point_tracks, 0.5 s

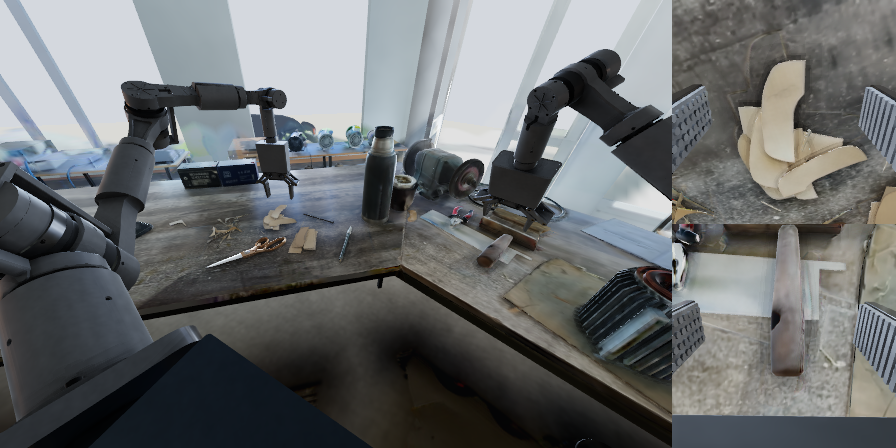R 426 -10 574, 38 52 76, 65 44 -62, 81. L -205 -100 841, 0 82 57, 99 9 -13, 80. Base. Head 29 35. Camera 460, 0 -82 -58
0: (516.0, 189.6, 0.483)
1: (484.6, 211.8, 0.606)
2: (529.1, 229.0, 0.543)
10: (275.3, 165.4, 0.773)
11: (293.4, 197.9, 0.835)
12: (267.5, 196.0, 0.848)
base: (0.000, 0.000, 0.000)
head: (0.502, 0.619)

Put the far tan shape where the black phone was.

10: (275.9, 167.4, 0.777)
11: (289.6, 199.1, 0.842)
12: (272.5, 197.9, 0.851)
base: (0.000, 0.000, 0.001)
head: (0.501, 0.618)
